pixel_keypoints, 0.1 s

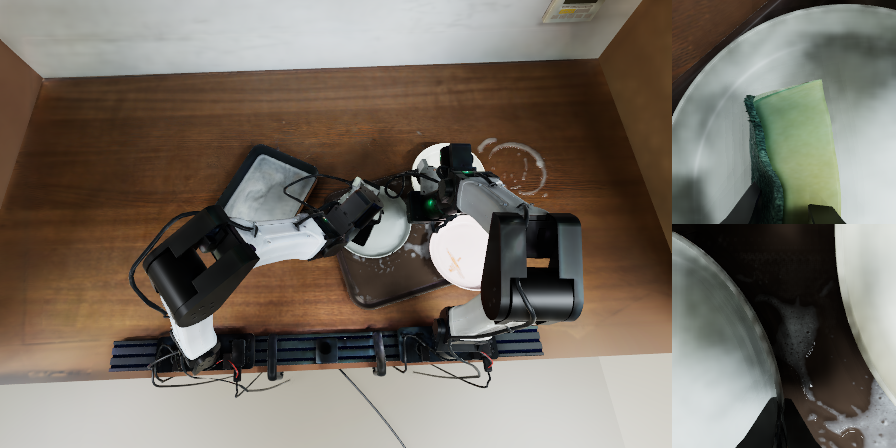R 176 -24 880, -33 16 93, 94 -2 34, 3. L 51 -17 879, 27 -21 94, 89 42 -17, 18. Camera 843, -1 -36 -93

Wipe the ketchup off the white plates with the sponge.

R604469500571485501577485499 L512499457531489463518480462
